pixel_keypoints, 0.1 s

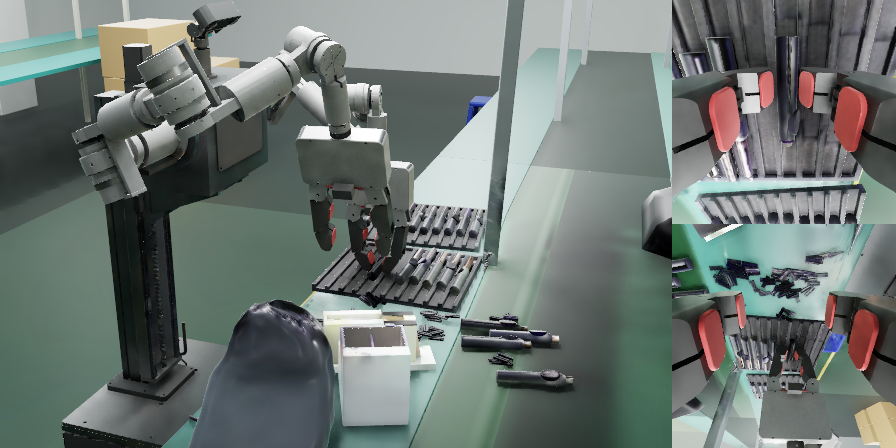R 44 40 1720, 12 75 65, -96 -8 27, 106. L 112 111 2088, 3 92 38, -91 -14 40, 34. Camera 852, 0 -94 -34

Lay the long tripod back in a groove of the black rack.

R514464500548532500492524500 L542496499531556500553561498
